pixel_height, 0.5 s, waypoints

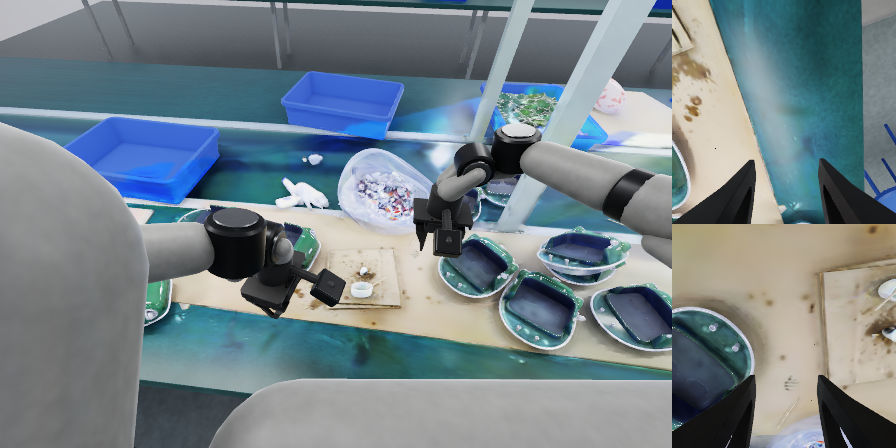R 194 505 428, -1 100 -10, -99 1 15, 39. L -97 506 299, -5 100 -3, -31 -4 -95, 39. Base. Camera 651, 0 72 70, 100 0 0

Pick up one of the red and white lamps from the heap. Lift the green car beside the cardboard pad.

R432246146500500500499 L279304145500500500499 B524501502
